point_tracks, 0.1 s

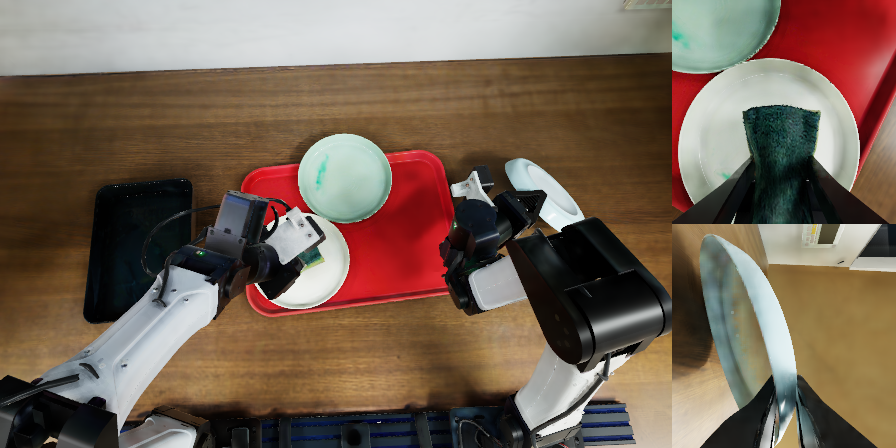R 339 -43 730, 83 -49 25, 4 -40 -91, 13. L -70 61 737, 43 3 90, 60 74 -31, 33. Camera 790, -1 -36 -93
0: (483.5, 233.9, 0.699)
1: (531.9, 202.9, 0.745)
2: (541.0, 193.9, 0.715)
10: (252.6, 263.2, 0.629)
11: (303.8, 271.6, 0.729)
12: (285.9, 247.8, 0.746)

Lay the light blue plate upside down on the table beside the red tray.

0: (468.1, 245.9, 0.719)
1: (515.3, 216.8, 0.769)
2: (525.1, 206.9, 0.734)
10: (252.6, 263.1, 0.629)
11: (301.9, 269.0, 0.731)
12: (287.8, 250.3, 0.744)
